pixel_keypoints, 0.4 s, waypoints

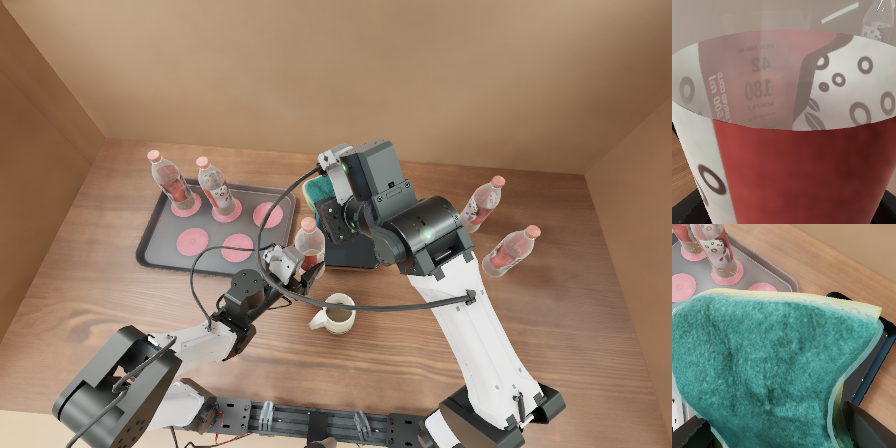R 1 -34 595, -37 -17 91, 85 -45 27, 54. L -59 74 792, 67 -54 51, 73 59 -33, 62. Camera 895, 2 -48 -88

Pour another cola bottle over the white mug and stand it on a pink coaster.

R532486500488480506512462495 L428603485479565483458536477
